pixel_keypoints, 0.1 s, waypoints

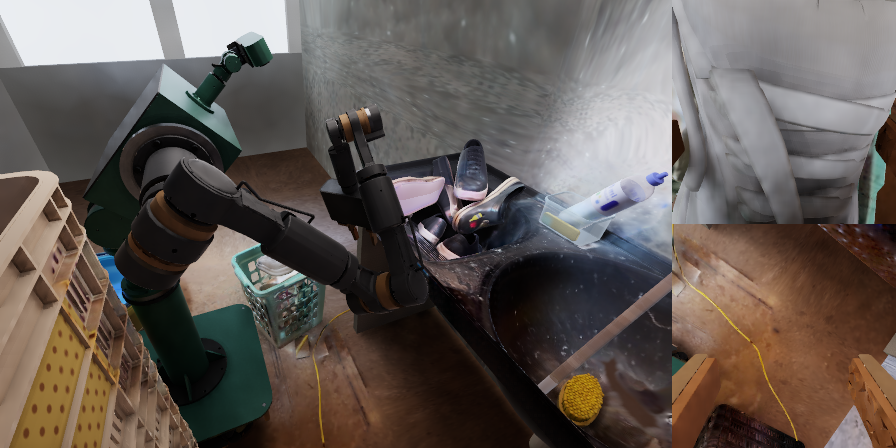R 69 32 780, 26 72 64, 81 20 -55, 43. L -211 100 1306, 41 73 55, 63 21 -75, 65. Camera 499, 0 -83 -57

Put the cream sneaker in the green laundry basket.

R517462500517516502541525498 L434515515452549527446544503
